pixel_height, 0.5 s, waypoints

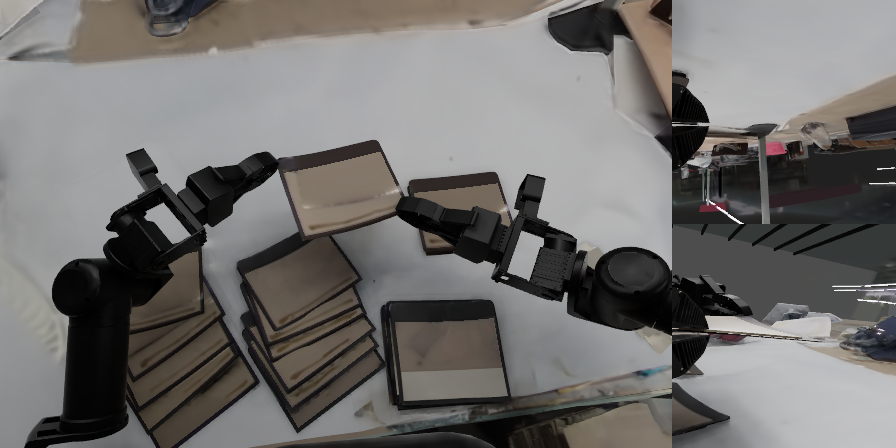R 112 562 315, -88 8 46, 11 99 5, 4. L -112 553 397, 69 20 69, 23 -97 5, 2. Camera 720, 0 89 45, 100 0 0

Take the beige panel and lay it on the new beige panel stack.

R405207160500500500496 L265166167500500500520
